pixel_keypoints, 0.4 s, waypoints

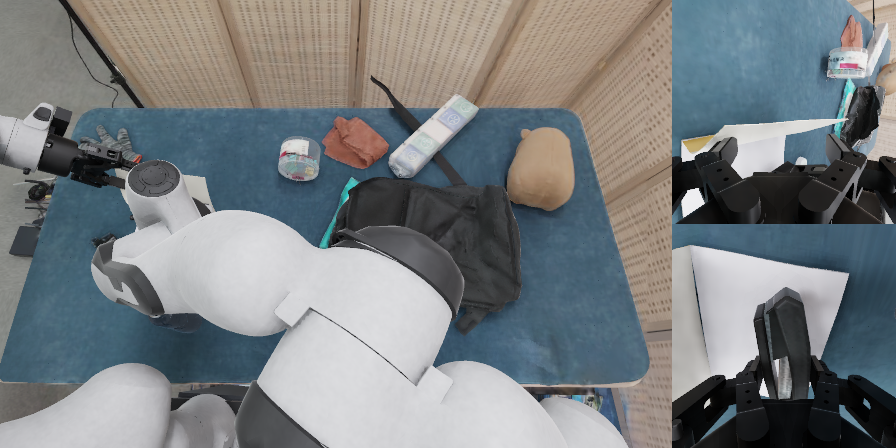R -374 54 812, -33 37 87, 7 93 -37, 43. L -445 -102 789, 72 23 66, 70 -28 -66, 85. Camera 841, -1 -37 -93

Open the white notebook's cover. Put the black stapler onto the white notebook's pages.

R331512524336532511335547530 L230401498305416496289444501
